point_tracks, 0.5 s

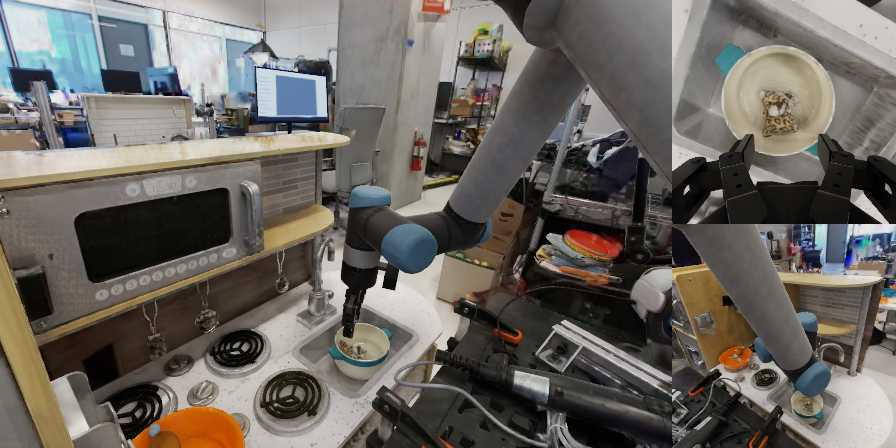R 35 215 717, -10 92 38, -26 35 -90, 56. Camera 572, 5 -93 -37
0: (359.0, 274.8, 0.671)
1: (355.6, 311.6, 0.752)
2: (348.0, 333.0, 0.683)

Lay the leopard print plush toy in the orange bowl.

0: (363.8, 275.6, 0.682)
1: (360.3, 312.6, 0.760)
2: (353.6, 333.5, 0.691)
